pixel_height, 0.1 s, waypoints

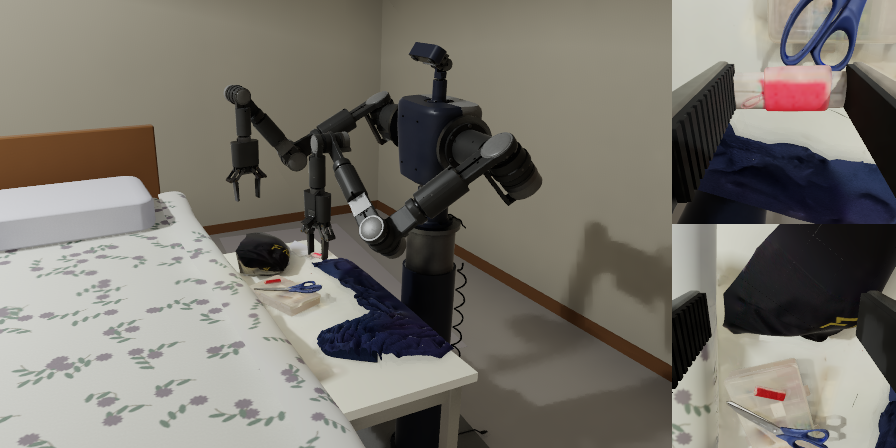R -295 623 1963, 1 100 -1, 85 0 53, 66. L -55 717 1708, 0 100 0, -72 -1 69, 50. Camera 879, 0 34 94, 100 0 0

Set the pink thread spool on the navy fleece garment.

R248198254501501499502 L317253162500499501490
